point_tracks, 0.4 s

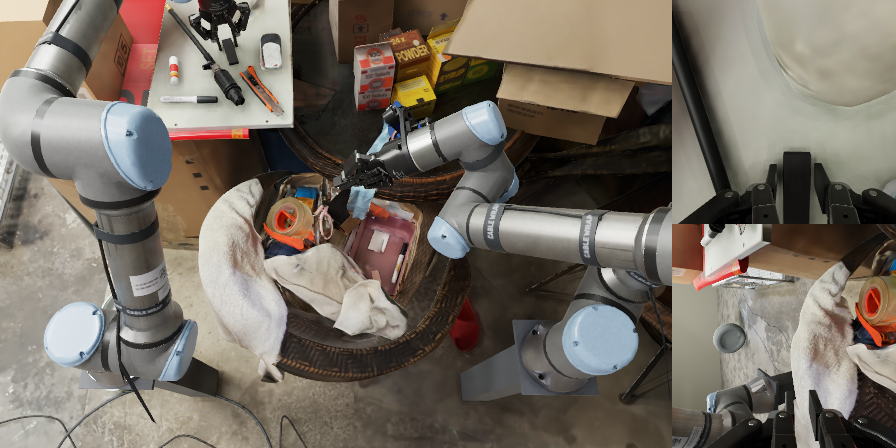R 12 -84 987, -81 29 51, 59 29 76, 17. L -258 -429 1157, 1 44 90, 95 -29 14, 35. Camera 1137, -1 -40 -92
0: (393.4, 161.3, 0.925)
1: (336.5, 179.2, 0.973)
2: (347.0, 185.6, 1.001)
10: (215.7, -0.4, 1.050)
11: (238.6, 40.0, 1.161)
12: (215.8, 45.6, 1.154)

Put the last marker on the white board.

0: (393.4, 161.3, 0.925)
1: (336.6, 179.2, 0.973)
2: (346.9, 185.6, 1.001)
10: (212.3, -12.5, 1.022)
11: (236.0, 30.0, 1.134)
12: (212.9, 35.7, 1.126)
